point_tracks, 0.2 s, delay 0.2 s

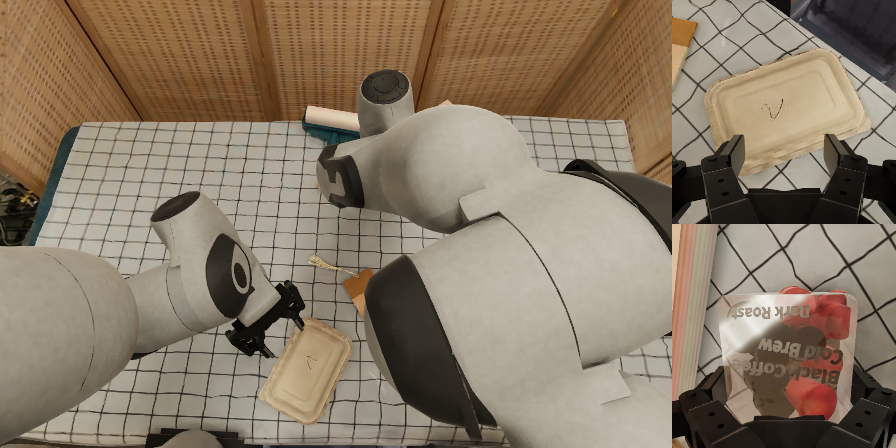R 108 -107 906, 11 28 95, -60 78 -16, 85. L -94 202 734, 34 69 64, -73 62 -28, 59. Camera 839, 0 -41 -91
0: (384.9, 150.9, 0.792)
1: (398.6, 157.6, 0.915)
2: (371.0, 194.0, 0.898)
10: (251.5, 298.7, 0.658)
11: (265.7, 353.1, 0.723)
12: (299.9, 322.1, 0.746)

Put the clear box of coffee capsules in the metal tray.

0: (385.2, 151.1, 0.787)
1: (398.7, 158.0, 0.910)
2: (371.0, 194.4, 0.893)
10: (251.7, 298.6, 0.658)
11: (265.7, 353.0, 0.724)
12: (300.1, 322.0, 0.746)
